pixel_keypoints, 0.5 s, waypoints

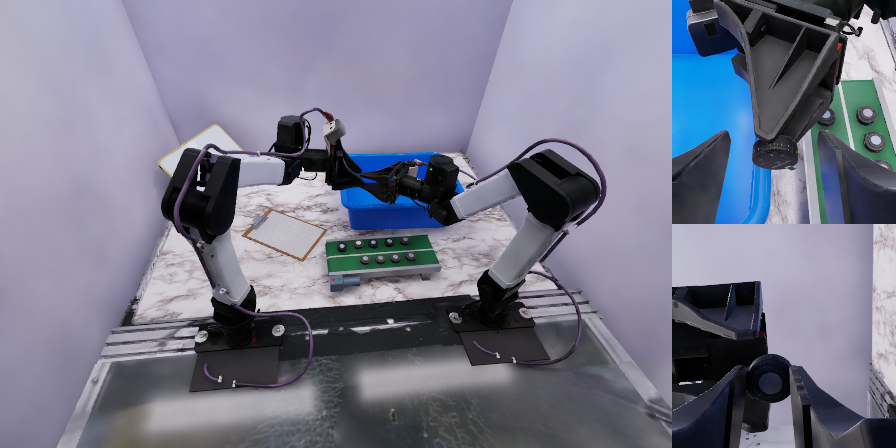R 82 -117 844, -87 -35 35, -5 77 63, 28. L 57 -128 823, 99 3 11, 6 67 -74, 55. Camera 710, 0 -73 -68

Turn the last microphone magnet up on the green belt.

R577455498535425499533441490 L469425498517443495513417503
